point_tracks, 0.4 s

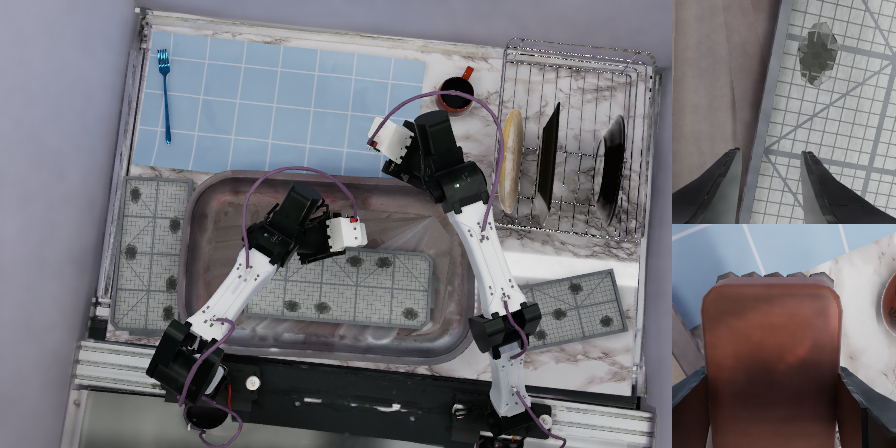R 154 -133 1356, -35 -32 88, 43 -89 -16, 52. L -11 41 1419, 66 7 75, 13 97 -21, 28. Camera 1505, 0 -14 -99
0: (446.1, 170.9, 1.250)
1: (407.5, 171.8, 1.362)
2: (424.4, 137.8, 1.350)
10: (288.4, 241.0, 1.329)
11: (332.1, 256.1, 1.414)
12: (328.9, 232.6, 1.424)

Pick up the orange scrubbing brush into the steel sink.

0: (415.0, 202.8, 1.235)
1: (376.5, 208.0, 1.339)
2: (378.8, 191.6, 1.339)
10: (263.1, 254.7, 1.313)
11: (300.7, 259.0, 1.416)
12: (285.0, 241.3, 1.429)
